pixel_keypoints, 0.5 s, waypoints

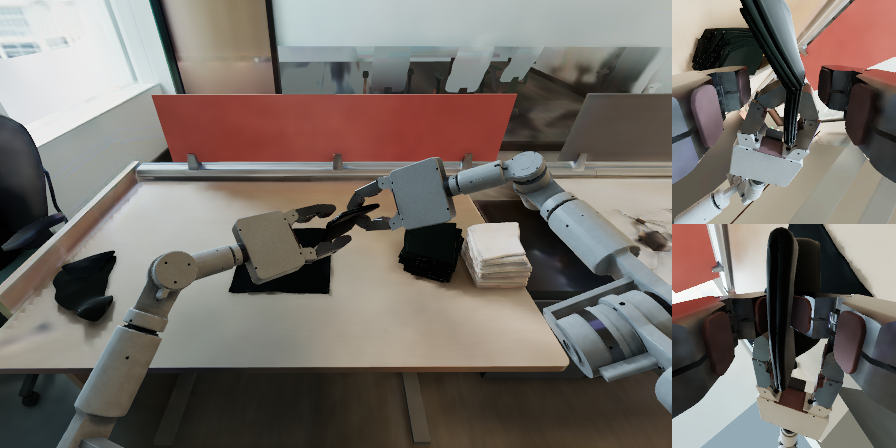R 47 -32 926, -75 19 63, 25 97 0, 17. L 5 4 899, 76 -21 61, -42 -88 22, 85. Base. Camera 766, 0 -79 -61

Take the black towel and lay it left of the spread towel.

R552470499515478499518492499 L474512519502483512512512522 B500500500
